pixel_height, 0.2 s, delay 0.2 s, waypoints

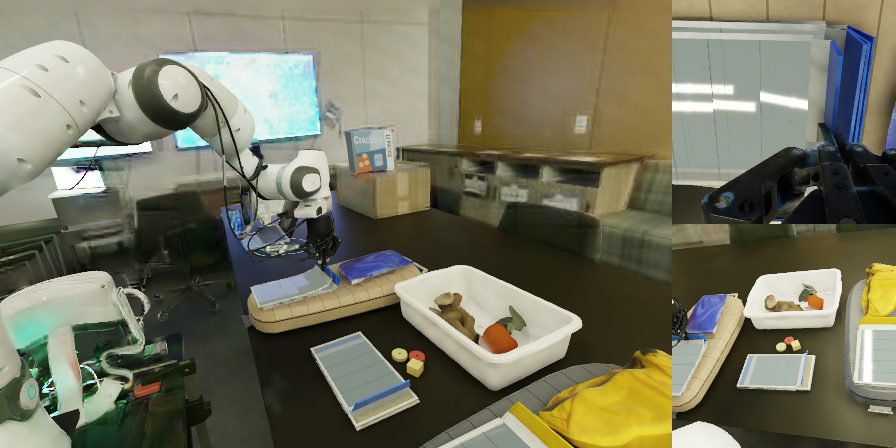R -66 417 924, 2 100 -4, 92 0 39, 4. Camera 546, -2 29 96, 100 7 0

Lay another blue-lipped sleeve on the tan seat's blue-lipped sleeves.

R327270110505498502497
